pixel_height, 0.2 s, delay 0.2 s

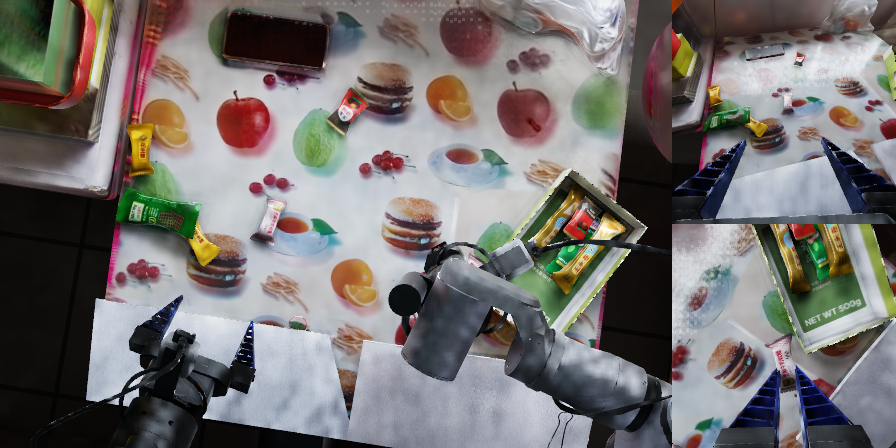R 185 1011 -39, 27 95 15, 50 0 -87, 20. L -170 945 -85, 28 59 76, 94 0 -34, 103. Camera 1084, 0 100 4, 100 0 0

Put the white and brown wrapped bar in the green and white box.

R496262104500494500487 L215314139
